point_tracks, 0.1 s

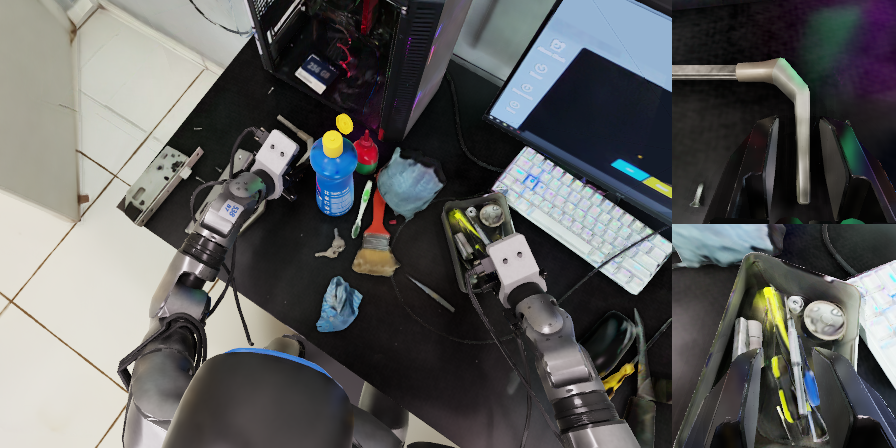R 245 40 682, -16 -57 81, 89 -43 -13, 27. L -67 -116 789, 52 -46 72, 77 61 -16, 23. Camera 753, -2 -25 -97
0: (530.3, 303.5, 0.585)
1: (476.4, 255.7, 0.685)
2: (504.5, 242.9, 0.679)
10: (257.1, 186.6, 0.702)
11: (308.5, 167.6, 0.785)
12: (290.7, 153.7, 0.792)

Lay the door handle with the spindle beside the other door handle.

0: (533.6, 303.3, 0.575)
1: (477.7, 254.4, 0.674)
2: (507.0, 241.3, 0.668)
10: (259.3, 186.6, 0.707)
11: (310.5, 167.9, 0.790)
12: (292.9, 154.0, 0.797)
